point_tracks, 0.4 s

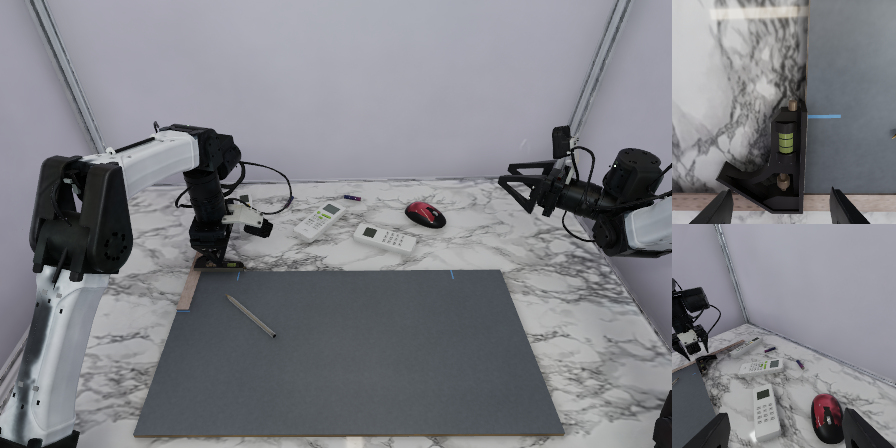R 320 -89 781, -82 -37 44, 56 -39 73, 67. L -234 50 864, 1 75 66, 0 66 -75, 57. Camera 656, -1 -76 -65
0: (580.9, 198.1, 0.728)
1: (504.2, 183.2, 0.749)
2: (516.9, 168.7, 0.813)
10: (208.3, 201.9, 0.785)
11: (216.7, 262.2, 0.835)
12: (224.5, 235.6, 0.893)

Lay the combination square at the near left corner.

10: (209.9, 207.0, 0.792)
11: (217.7, 266.9, 0.841)
12: (225.7, 240.2, 0.900)
